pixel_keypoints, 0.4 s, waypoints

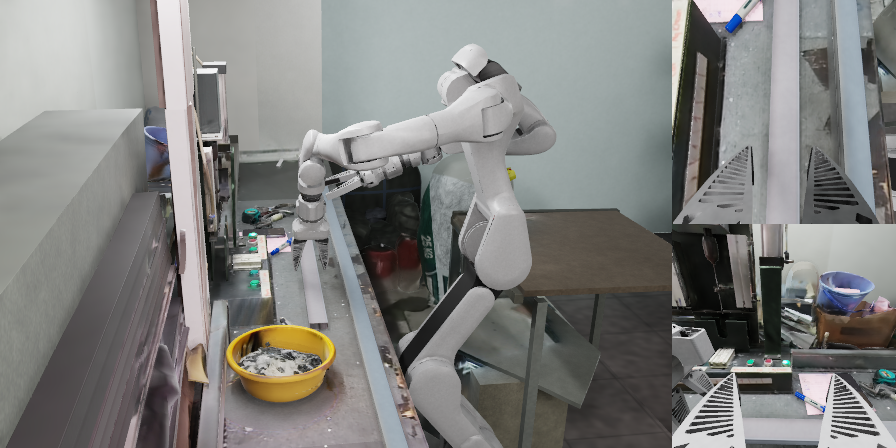R -27 -107 2149, -93 38 4, -10 -36 93, 119. L -76 122 2035, -3 82 57, 99 -3 10, 75. Camera 871, 0 -94 -34

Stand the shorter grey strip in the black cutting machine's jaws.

L476531507492578507457581507
